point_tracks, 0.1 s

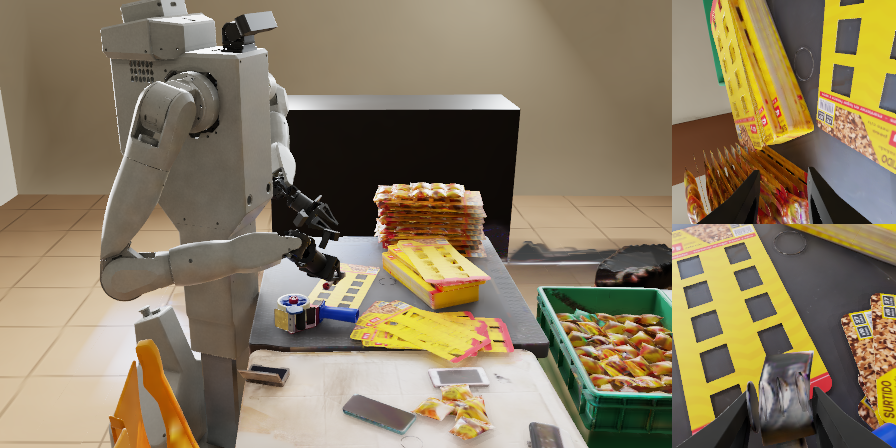R -9 147 1964, 47 43 77, 78 20 -59, 37. L -12 7 2211, 81 59 -6, -51 74 44, 29. Camera 922, 0 -94 -34
0: (311.9, 259.1, 1.872)
1: (325.0, 273.1, 1.981)
2: (340.7, 278.0, 1.948)
10: (302.1, 204.2, 2.218)
11: (328.2, 231.9, 2.222)
12: (336.0, 220.6, 2.200)

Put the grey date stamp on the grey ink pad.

0: (296.7, 268.7, 1.811)
1: (318.3, 284.4, 1.909)
2: (329.8, 290.7, 1.870)
10: (302.1, 204.2, 2.218)
11: (328.2, 232.0, 2.222)
12: (336.2, 220.4, 2.200)
